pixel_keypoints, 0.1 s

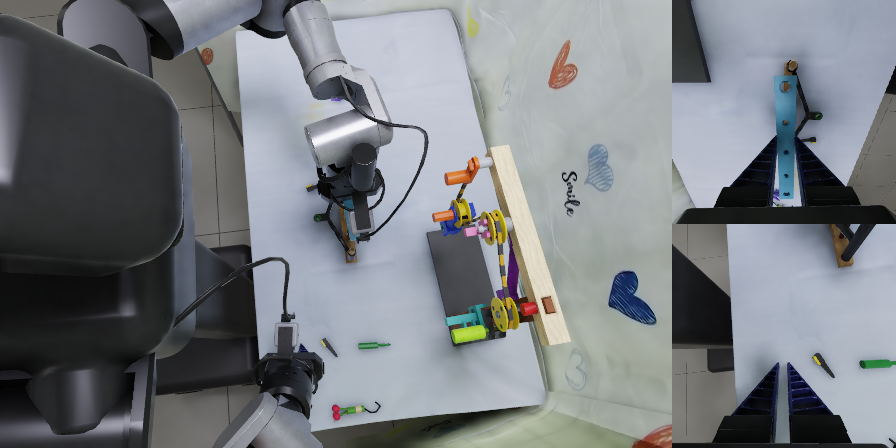R -82 259 895, -1 -24 97, 100 -2 0, 13. L 28 -50 895, 3 34 94, -98 18 -4, 26. Camera 970, 0 -27 -96

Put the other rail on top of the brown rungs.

R456733500451683500470682500 L518434501510475500525471500
